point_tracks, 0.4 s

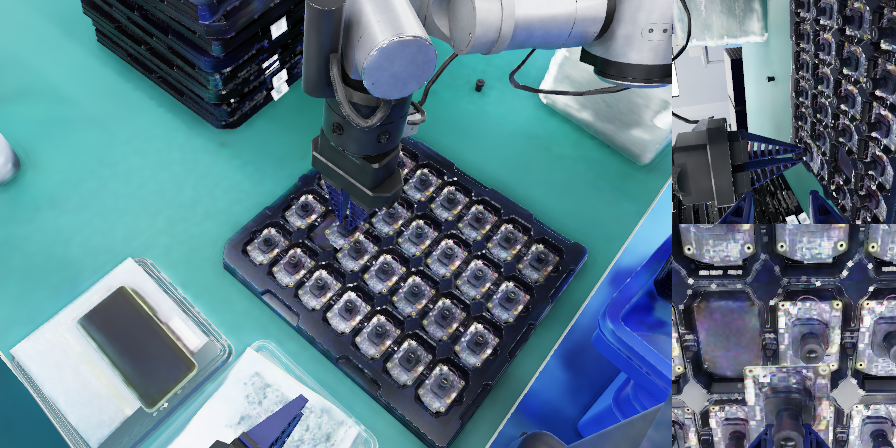R 16 -6 716, -5 56 83, 75 57 -34, 14. L -35 174 505, 62 -46 63, -20 69 70, 27. Camera 701, 0 -51 -86
0: (355.1, 159.2, 0.617)
1: (338.2, 212.1, 0.722)
2: (358.0, 226.9, 0.711)
10: (195.9, 517.7, 0.429)
11: (293.8, 424.1, 0.521)
12: (301.5, 401.2, 0.488)

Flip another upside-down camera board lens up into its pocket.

0: (330.0, 158.7, 0.652)
1: (325.4, 207.9, 0.758)
2: (336.0, 216.2, 0.752)
10: (194.6, 521.3, 0.427)
11: (293.0, 427.2, 0.520)
12: (300.8, 403.8, 0.486)
